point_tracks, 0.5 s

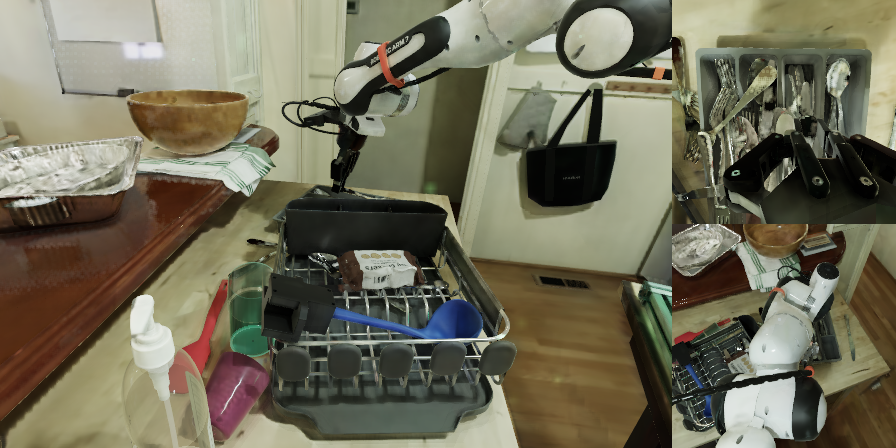R 6 -98 998, -24 83 51, 39 -40 83, 22. Camera 454, 4 -89 -45
0: (350.5, 142.6, 0.937)
1: (335.2, 188.7, 0.981)
2: (341.5, 183.6, 1.015)

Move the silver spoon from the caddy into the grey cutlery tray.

0: (347.8, 152.0, 0.952)
1: (333.8, 195.2, 1.006)
2: (336.8, 192.6, 1.023)
